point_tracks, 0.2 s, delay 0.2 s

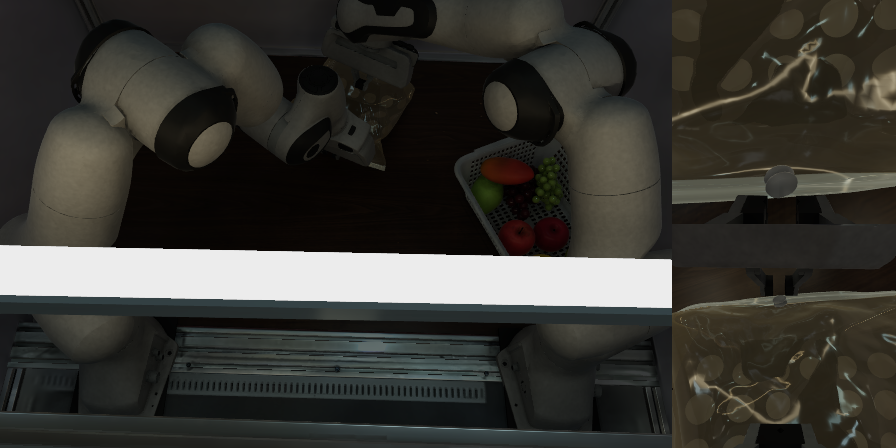R 54 -305 1303, -19 70 69, -88 -43 19, 0. L -12 -158 1313, 7 33 94, 90 39 -20, 14. Camera 1150, 2 -45 -89
0: (373.8, 33.1, 1.220)
1: (365.0, 85.5, 1.301)
2: (356.8, 81.9, 1.305)
10: (326.3, 125.0, 1.200)
11: (337.7, 154.6, 1.309)
12: (323.8, 148.9, 1.316)

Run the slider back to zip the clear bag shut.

0: (373.9, 34.6, 1.224)
1: (365.6, 86.7, 1.305)
2: (357.4, 83.2, 1.309)
10: (361.9, 140.3, 1.192)
11: (368.0, 168.5, 1.302)
12: (355.3, 163.4, 1.307)
